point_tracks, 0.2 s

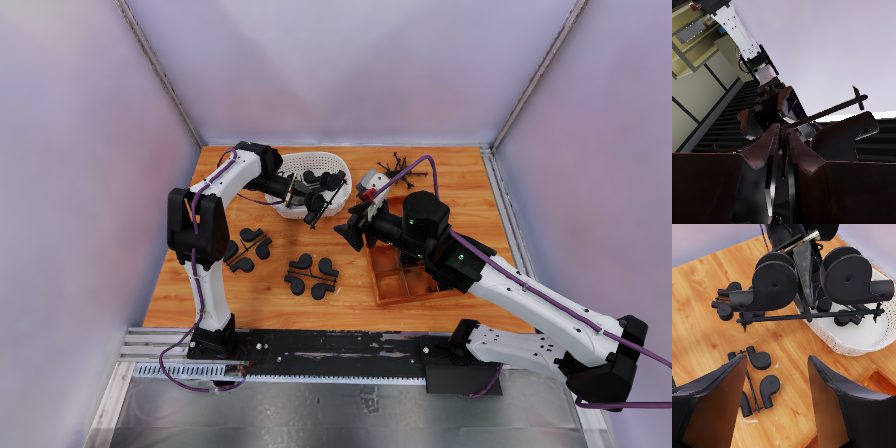R 20 -11 635, -80 -36 48, 56 -73 38, 50. L -39 -57 721, 94 34 0, 34 -94 1, 4. Camera 853, -2 -51 -86
0: (395.0, 240.4, 0.577)
1: (336.2, 231.0, 0.621)
2: (353.9, 207.4, 0.648)
10: (274.3, 184.2, 0.721)
11: (321.9, 196.2, 0.721)
12: (318.6, 205.2, 0.721)

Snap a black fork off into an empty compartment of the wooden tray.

0: (384.0, 228.5, 0.562)
1: (322.8, 214.1, 0.589)
2: (341.7, 189.1, 0.612)
10: (274.3, 184.2, 0.721)
11: (321.6, 196.9, 0.720)
12: (318.8, 204.6, 0.720)
